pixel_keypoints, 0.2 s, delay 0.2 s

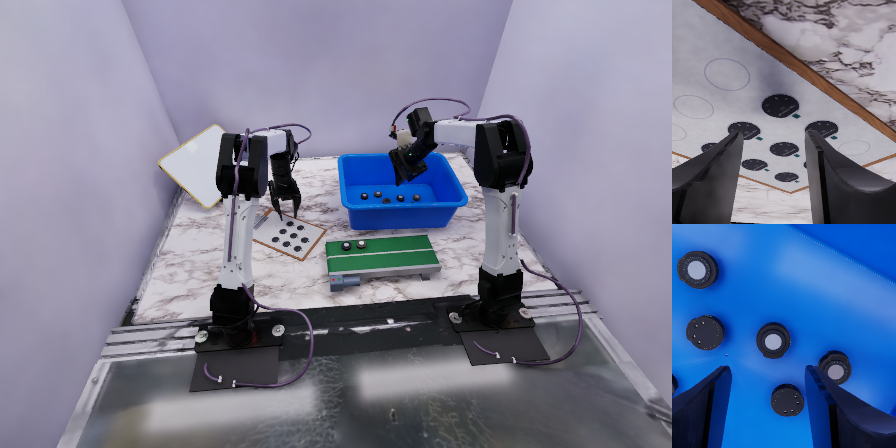R 228 -153 1072, -27 28 92, 87 -35 36, 46. L -154 -33 1016, -1 74 67, 96 -17 20, 39. Camera 710, 0 -73 -68

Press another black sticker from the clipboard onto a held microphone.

R584419526559446525572438522 L448438500462483501441487499
